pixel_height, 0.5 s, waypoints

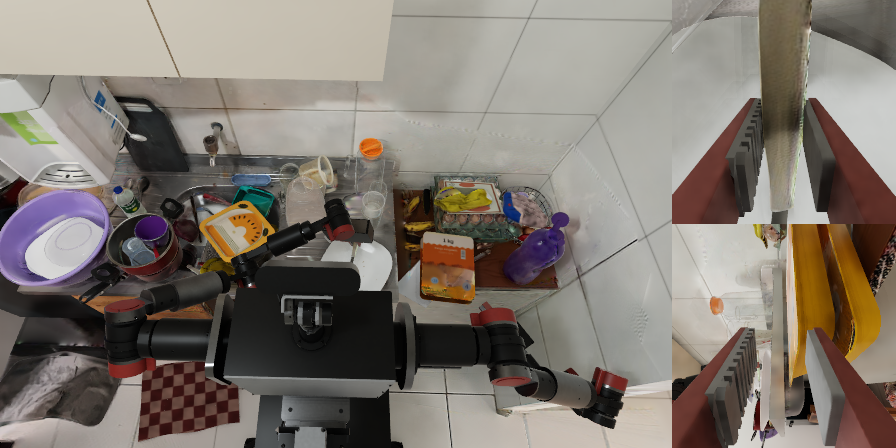R 492 1234 369, -50 1 86, -1 100 -1, 24. L 71 1146 561, 24 96 11, 96 -22 -19, 17. Camera 1321, 1 88 48, 100 -1 0

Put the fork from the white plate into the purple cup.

R485308086500500500499 L352242188496506496485
